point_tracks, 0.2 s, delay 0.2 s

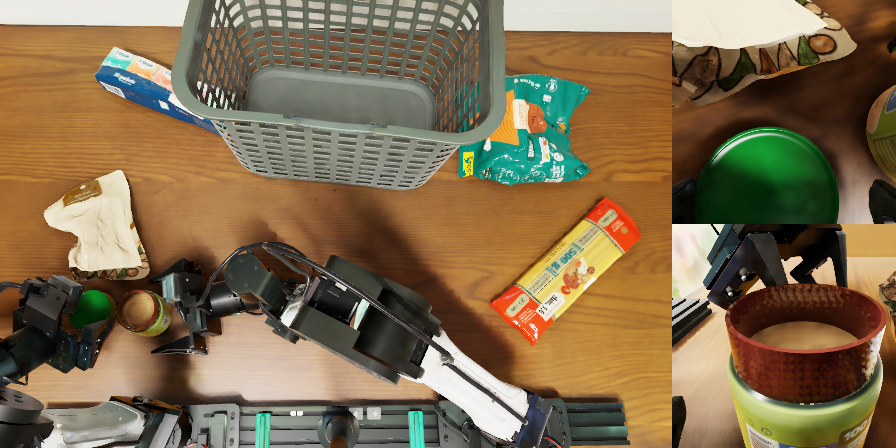R -284 146 744, -97 22 3, -20 -92 35, 107. L -394 143 741, 30 -28 91, 90 39 -18, 82. Camera 788, 3 -33 -94
0: (231.3, 298.5, 0.741)
1: (161.8, 355.0, 0.722)
2: (156.4, 277.1, 0.766)
10: (19.9, 354.4, 0.632)
11: (115.3, 327.4, 0.732)
12: (63.8, 300.6, 0.750)

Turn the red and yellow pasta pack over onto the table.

0: (255.3, 292.7, 0.712)
1: (179.5, 345.9, 0.695)
2: (180.1, 264.7, 0.743)
10: (-16.3, 356.5, 0.583)
11: (97.1, 330.8, 0.684)
12: (27.0, 295.2, 0.703)
